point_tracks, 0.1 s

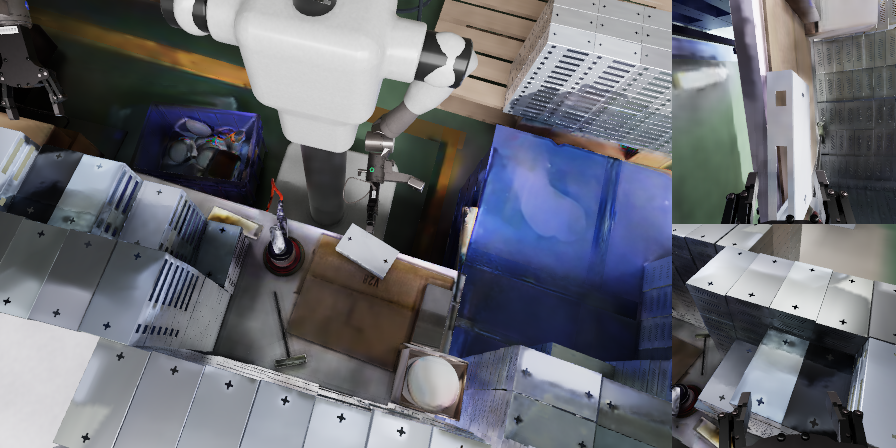R -534 -201 718, 10 96 28, -99 12 -5, 70. L 103 13 1209, -11 99 -5, -17 -7 -98, 53. Camera 1288, 0 -33 -94
0: (14.1, 37.9, 0.685)
1: (61.7, 108.4, 0.720)
2: (9.4, 113.6, 0.715)
10: (374.8, 188.7, 1.215)
11: (369.3, 227.6, 1.173)
12: (371.4, 229.0, 1.245)

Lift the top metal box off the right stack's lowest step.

10: (371.0, 192.5, 1.215)
11: (365.4, 231.5, 1.175)
12: (367.6, 232.7, 1.244)
